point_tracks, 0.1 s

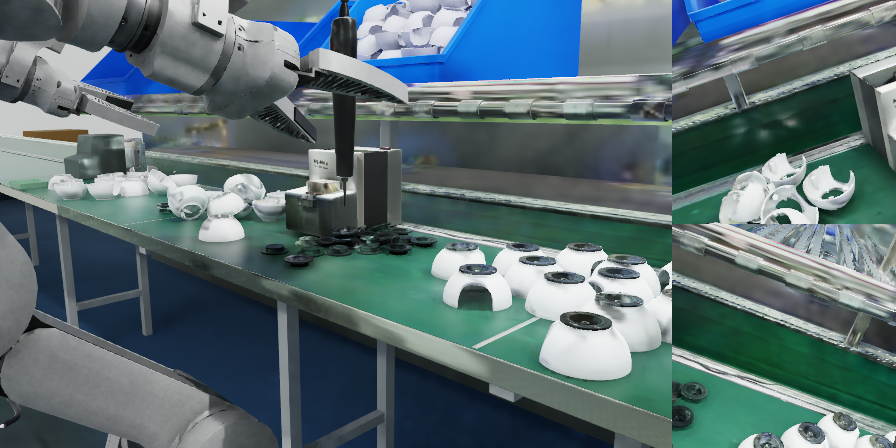R 17 -116 633, 70 18 69, 71 -20 -67, 119. L -331 -182 1005, 71 20 68, 55 44 -71, 119. Camera 224, -1 -98 -20
0: (262.8, 74.2, 0.551)
1: (307.0, 134.3, 0.680)
2: (403.7, 91.8, 0.587)
10: (66.2, 90.6, 0.924)
11: (152.4, 129.4, 0.956)
12: (126.1, 103.6, 1.054)

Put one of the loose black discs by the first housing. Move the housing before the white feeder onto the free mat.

0: (264.7, 73.2, 0.551)
1: (317.6, 129.6, 0.668)
2: (387.8, 100.3, 0.603)
10: (67.4, 91.0, 0.925)
11: (150.2, 128.6, 0.965)
12: (129.5, 107.2, 1.046)
